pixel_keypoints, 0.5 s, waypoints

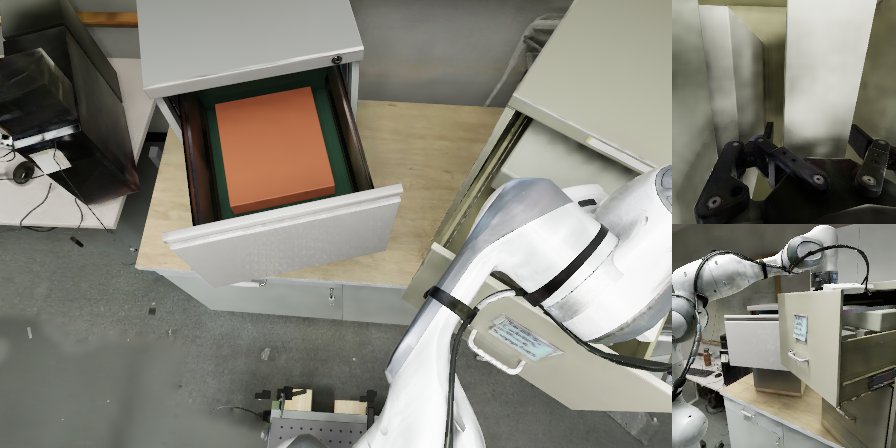R 319 101 717, 1 37 93, -56 77 -30, 88. Camera 1299, -1 -37 -93

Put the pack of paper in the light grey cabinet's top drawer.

R735566503713557501685637504
